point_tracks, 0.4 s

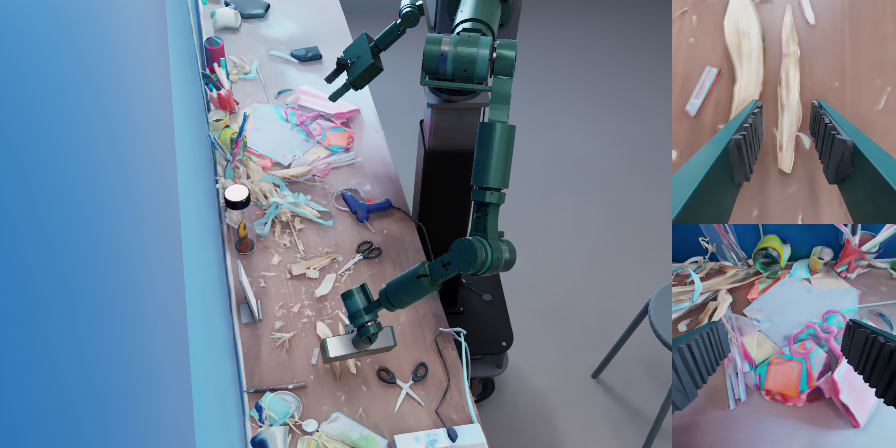R -11 -383 2414, -71 56 43, -13 -70 70, 80. L 32 293 1939, -11 29 95, 97 -16 16, 35. Base. Camera 1577, 0 -72 -69
0: (362.7, 60.7, 2.363)
1: (334.3, 98.7, 2.379)
2: (329.8, 77.9, 2.449)
10: (357.5, 345.0, 1.825)
11: (362.0, 351.1, 1.944)
12: (338.6, 355.5, 1.935)
base: (0.000, 0.000, 0.000)

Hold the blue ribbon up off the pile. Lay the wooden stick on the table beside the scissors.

0: (361.3, 61.3, 2.361)
1: (332.3, 95.4, 2.391)
2: (329.2, 82.9, 2.432)
10: (355.6, 333.4, 1.813)
11: (359.5, 339.6, 1.932)
12: (336.6, 344.2, 1.923)
